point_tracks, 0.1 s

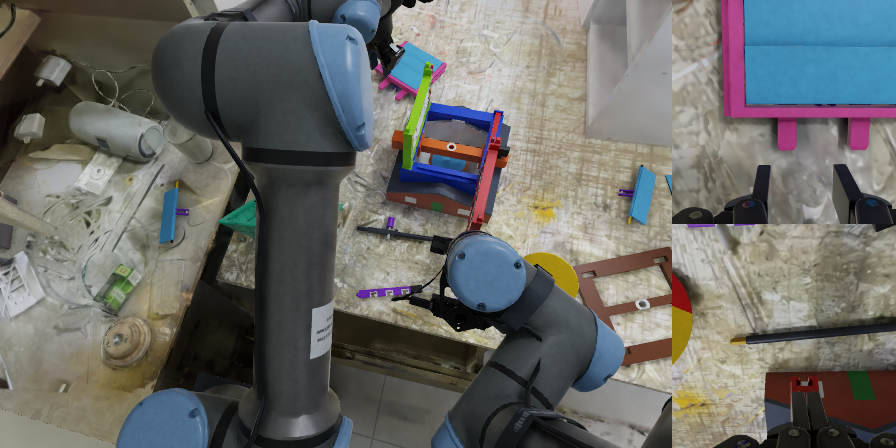R 227 43 746, 25 -2 97, -94 -24 23, 2. L 103 -362 1018, 19 36 91, 73 57 -38, 34. Camera 885, -13 -40 -91
0: (474.2, 256.1, 0.630)
1: (476.6, 251.3, 0.744)
2: (463.4, 248.0, 0.749)
10: (374.8, 27.9, 0.909)
11: (389.5, 72.8, 1.008)
12: (371.7, 62.6, 1.028)

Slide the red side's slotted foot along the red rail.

0: (473.6, 255.7, 0.630)
1: (476.2, 250.9, 0.744)
2: (463.1, 247.6, 0.749)
10: (375.3, 29.9, 0.913)
11: (389.9, 74.0, 1.013)
12: (372.2, 63.6, 1.033)
